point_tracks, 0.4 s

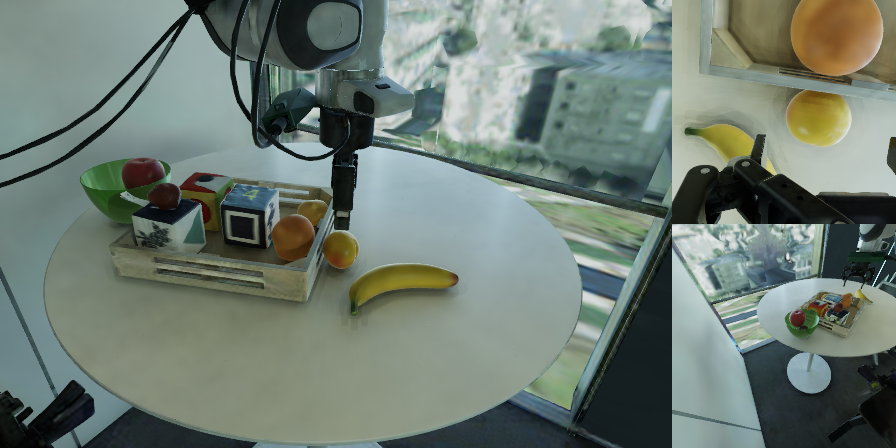R 11 -14 641, -3 87 50, 5 -49 87, 87. Camera 398, 3 -87 -50
0: (346.6, 138.8, 0.582)
1: (341.7, 232.6, 0.595)
2: (344.0, 199.3, 0.688)

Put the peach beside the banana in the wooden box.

0: (345.1, 172.5, 0.609)
1: (340.3, 261.4, 0.623)
2: (342.7, 225.6, 0.715)
